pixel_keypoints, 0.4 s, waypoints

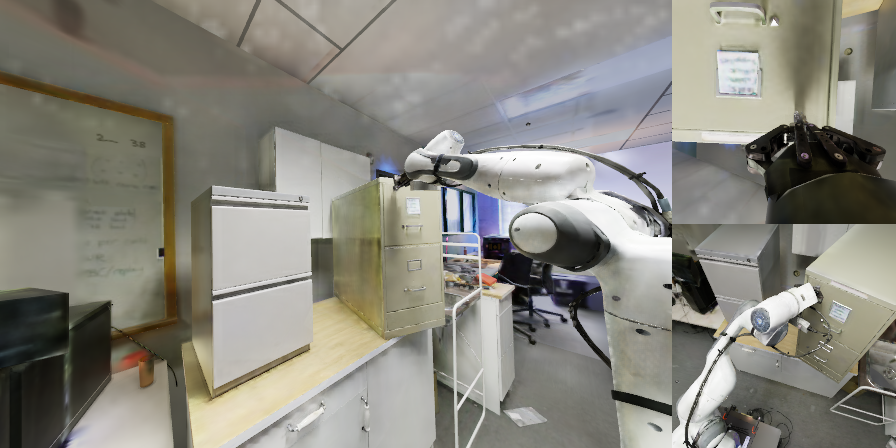R 284 -169 978, -30 32 90, -94 4 -33, 0. Camera 540, -3 -100 2

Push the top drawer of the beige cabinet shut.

R574428497559448496558448499
